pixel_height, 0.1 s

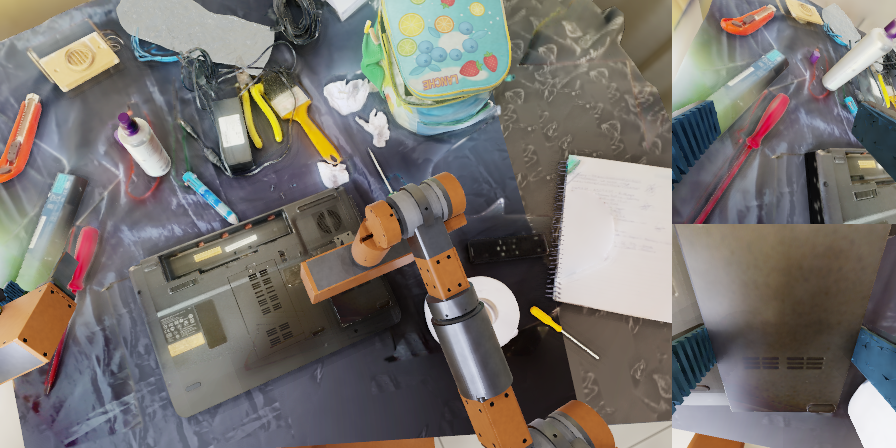R 78 739 131, 0 100 -1, 92 1 40, 85. L -354 670 112, -5 62 78, 86 -37 34, 88. Camera 800, 7 96 28, 100 -7 0

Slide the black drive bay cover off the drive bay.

R349278061500499500496 L039279130
